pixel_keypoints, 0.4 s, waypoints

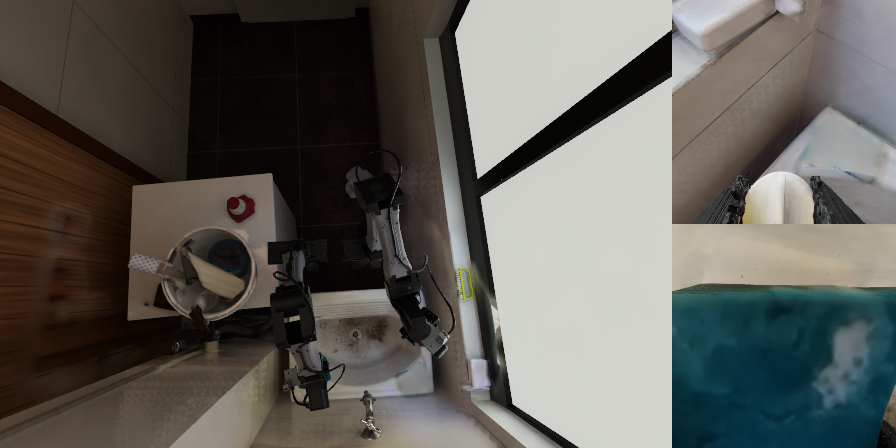R -80 521 1069, -10 48 87, -25 -86 45, 66. L 276 343 899, 54 73 42, -75 64 -15, 25. Camera 1228, 0 -20 -98

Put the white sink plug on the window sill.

R477735526476756524474720521 L611640498628671510634655509
